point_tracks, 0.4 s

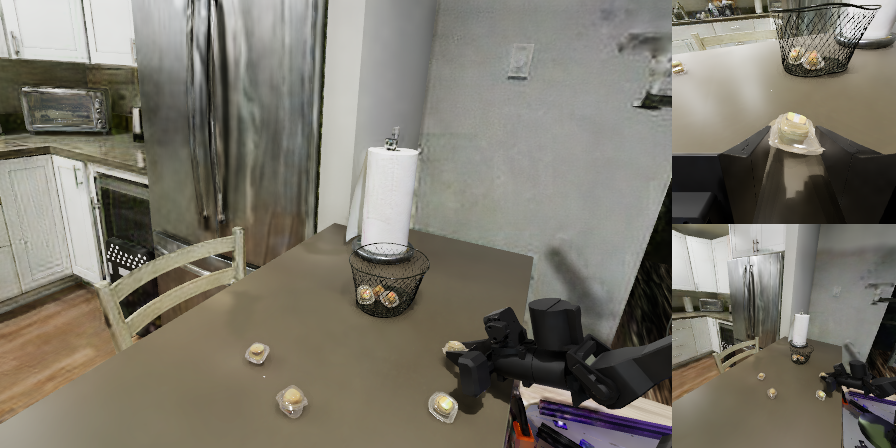R 223 232 741, -65 8 75, 74 -14 66, 38. Camera 496, 6 -94 -35
0: (524.3, 363.4, 0.651)
1: (449.4, 357.1, 0.722)
2: (466.8, 346.0, 0.760)

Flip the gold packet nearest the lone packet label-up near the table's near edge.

0: (530.0, 376.6, 0.643)
1: (452.5, 365.6, 0.710)
2: (467.3, 351.5, 0.747)
